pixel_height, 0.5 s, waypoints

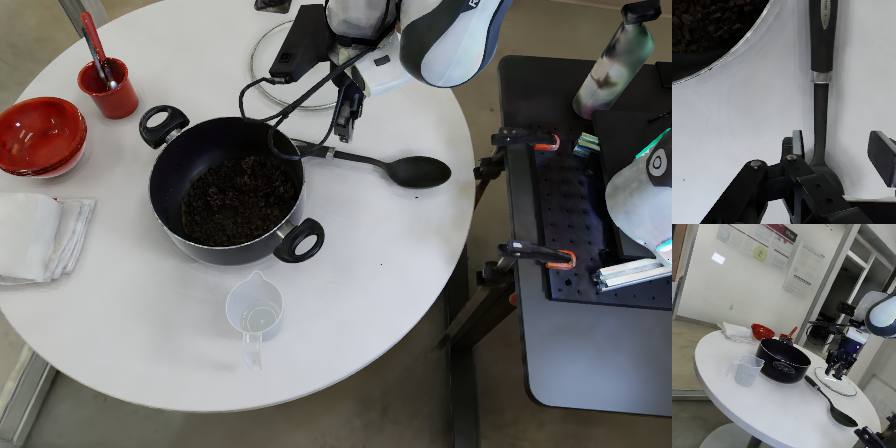R 28 654 512, -2 100 1, 30 -1 95, 51. Camera 775, 0 89 45, 100 0 0

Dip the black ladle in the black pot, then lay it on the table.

R348146056499499497501
